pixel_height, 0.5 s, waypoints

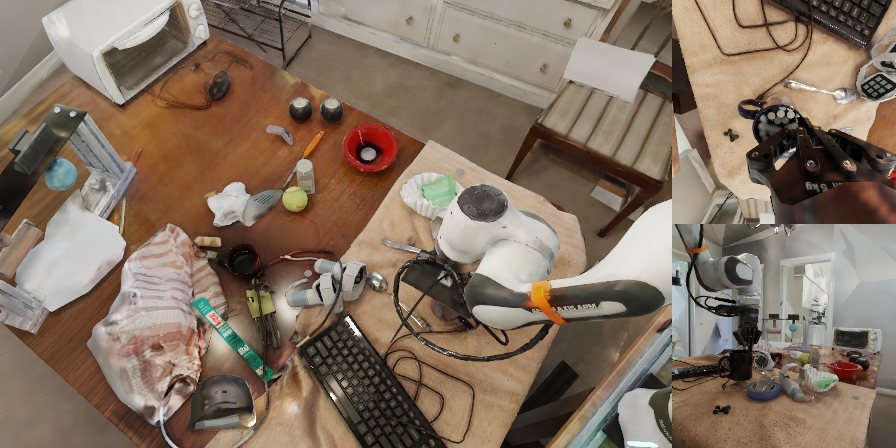R 220 930 342, 1 100 -1, -83 2 56, 8. Camera 1046, 0 89 46, 100 0 0

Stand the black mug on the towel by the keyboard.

R441281127501503502492
